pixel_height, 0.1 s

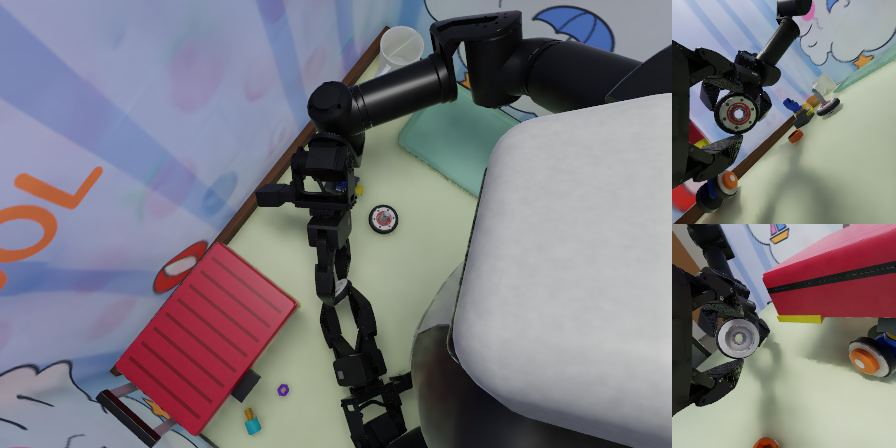R 1 745 23, 8 61 -79, 31 74 60, 67. L 5 747 21, -27 8 96, -60 77 -24, 67. Camera 871, 0 98 21, 100 0 0

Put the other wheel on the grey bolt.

R337293126500500500485 L338293124500500500485
